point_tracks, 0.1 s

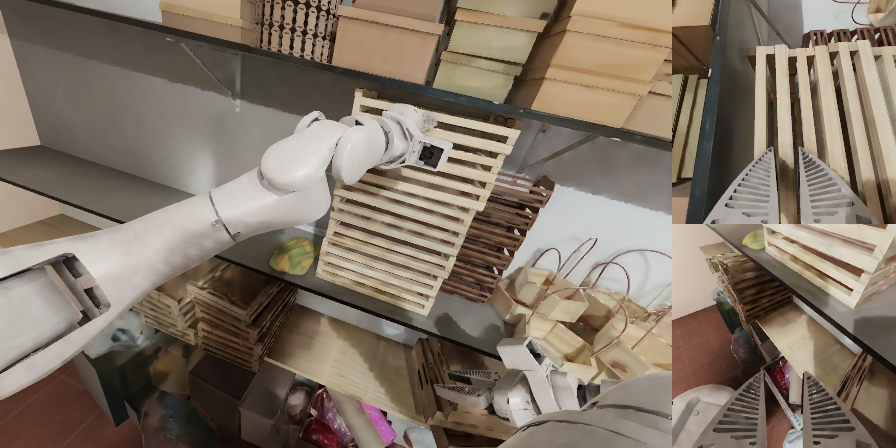R 246 348 593, -56 32 76, 76 -16 63, 48. L 196 -197 581, 59 -31 74, -20 84 51, 28. Base. Head -29 31. Camera 925, 20 -86 -47
0: (505.1, 391.1, 0.501)
1: (440.2, 391.5, 0.572)
2: (455.7, 375.2, 0.614)
10: (405.2, 136.4, 0.492)
11: (423.5, 143.3, 0.594)
12: (431.7, 120.9, 0.569)
base: (0.000, 0.000, 0.000)
head: (-0.505, 0.542)

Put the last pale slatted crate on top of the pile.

0: (505.0, 391.2, 0.501)
1: (440.1, 391.5, 0.572)
2: (455.7, 375.3, 0.614)
10: (405.1, 136.5, 0.491)
11: (422.9, 145.1, 0.595)
12: (432.4, 119.1, 0.566)
head: (-0.505, 0.541)
